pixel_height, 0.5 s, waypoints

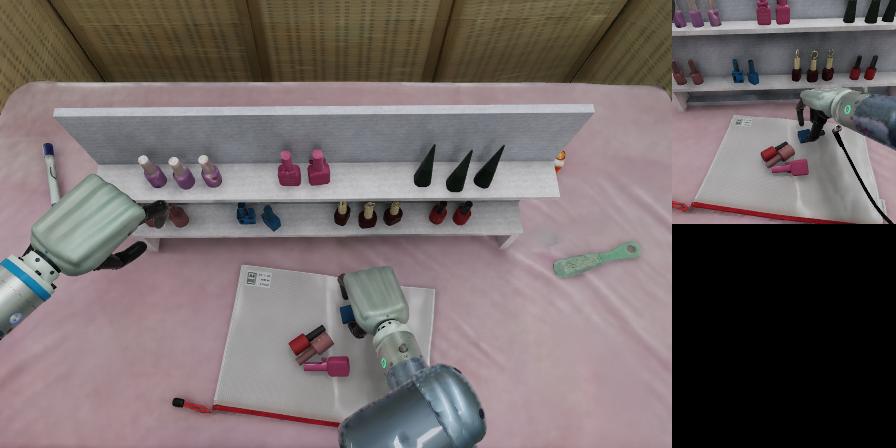R 23 820 163, -59 80 -13, -21 0 98, 38, tips -29 93 116, -47 129 135, -43 80 86, -55 81 70, -70 83 57. L -243 605 218, 37 92 10, 59 -32 74, 26, tips 5 94 116, 22 121 139, 25 80 89, 38 82 73, 54 83 61. Camera 857, 0 93 36, 100 0 0

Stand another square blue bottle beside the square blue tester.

R350314018500501500497t500500499i500499500r500500500 L150236252500500500508t500500500i500500500
